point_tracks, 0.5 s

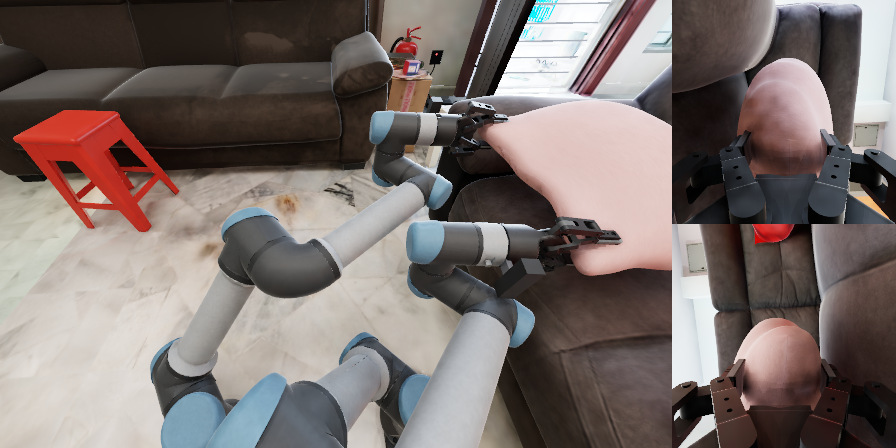R 434 43 428, 100 4 -8, 4 62 79, 60. L 389 -224 621, 100 5 0, 3 -63 -77, 55. Camera 914, -1 -68 -74
0: (517.5, 246.1, 0.438)
1: (611.5, 235.8, 0.397)
2: (575.7, 261.2, 0.460)
10: (445.9, 130.6, 0.621)
11: (503.0, 118.3, 0.592)
12: (487.3, 146.1, 0.650)

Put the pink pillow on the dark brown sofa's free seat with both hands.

0: (520.8, 252.5, 0.461)
1: (604.9, 247.9, 0.426)
2: (587.3, 260.9, 0.461)
10: (455.0, 144.1, 0.647)
11: (507.6, 138.0, 0.624)
12: (500.8, 150.7, 0.652)
